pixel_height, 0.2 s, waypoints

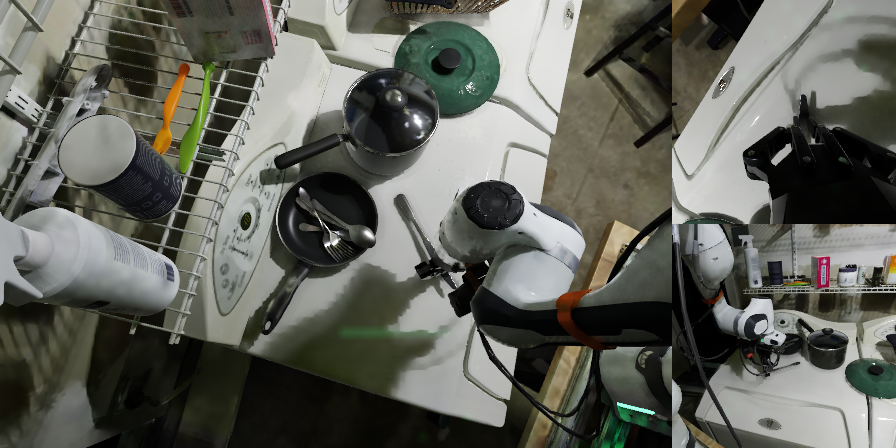R 209 815 138, 4 100 -7, -90 1 -43, 18. Camera 843, 0 96 27, 100 0 0

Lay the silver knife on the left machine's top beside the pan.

R441269020500499500482
